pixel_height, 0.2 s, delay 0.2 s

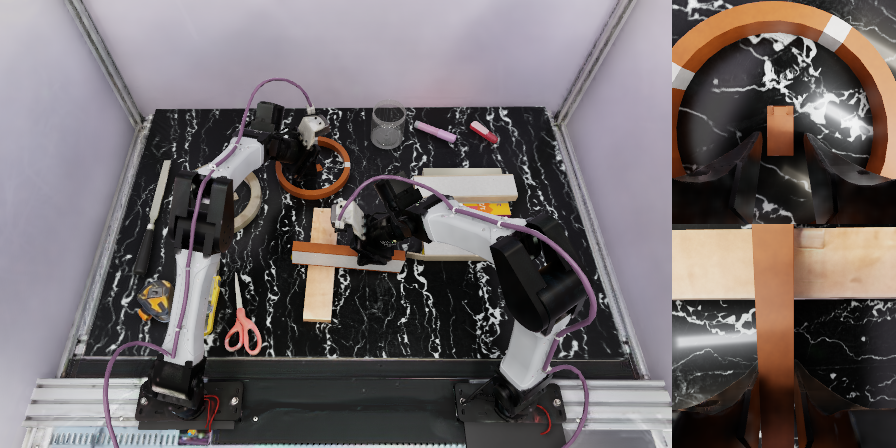R 37 894 465, -68 73 3, 6 1 100, 22. L -79 930 739, 66 66 36, 50 -3 -87, 37. Camera 949, -1 85 52, 100 2 0

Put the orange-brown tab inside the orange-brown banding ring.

R360256055500500500478 L310160047501499501499
